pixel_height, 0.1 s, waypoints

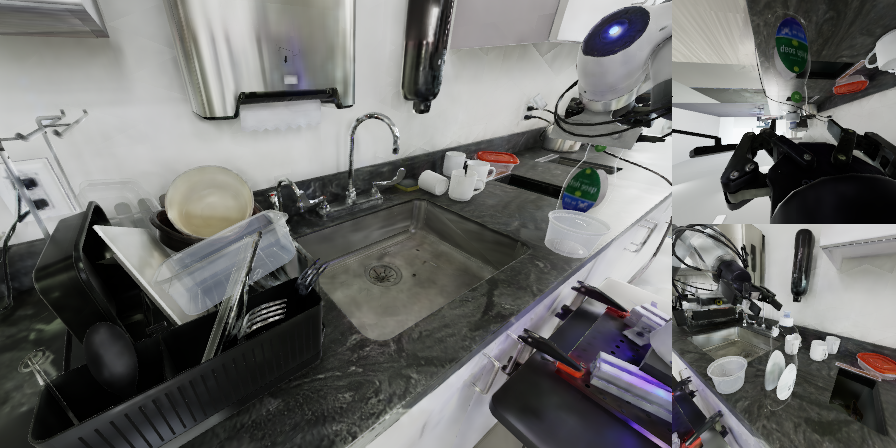R 644 124 677, 68 49 55, -62 -3 79, 84. Camera 393, -1 49 87, 100 2 0

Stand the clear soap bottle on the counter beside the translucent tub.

R610129264496502500499
